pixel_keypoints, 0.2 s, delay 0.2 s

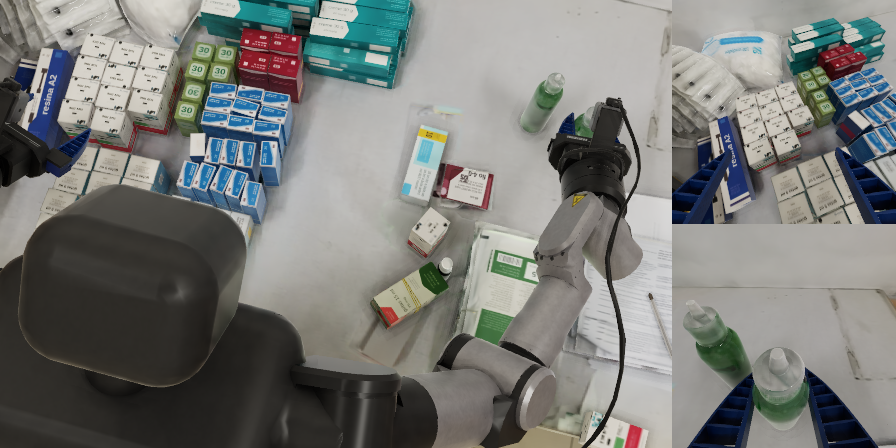R 405 -162 1319, 19 -64 74, 98 21 -7, 43. L -416 -156 1205, 42 -50 76, 85 51 -14, 102. Camera 1338, 0 -29 -96

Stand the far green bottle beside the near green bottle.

R750416510742350508755354510
